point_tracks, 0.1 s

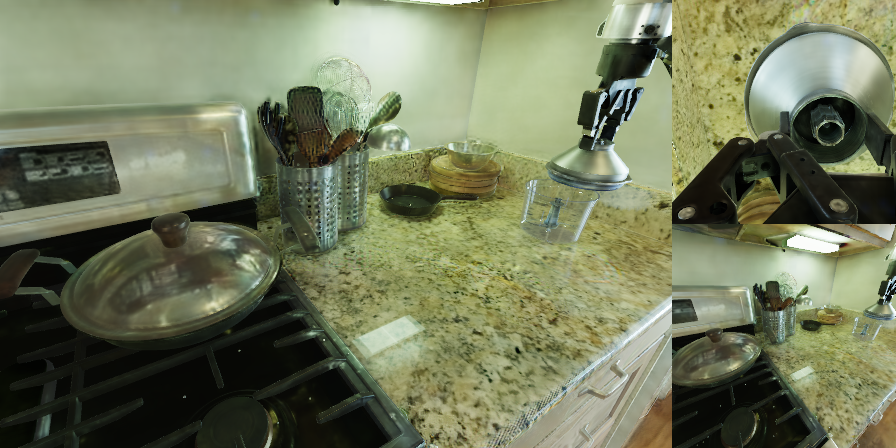R 486 -151 636, 1 88 47, -89 22 -40, 56. Camera 366, 0 -89 -45
0: (621.6, 72.7, 0.579)
1: (608.2, 140.4, 0.651)
2: (584.4, 145.5, 0.621)

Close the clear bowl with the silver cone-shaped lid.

0: (602.4, 73.7, 0.614)
1: (586.4, 139.6, 0.675)
2: (576.0, 141.6, 0.660)
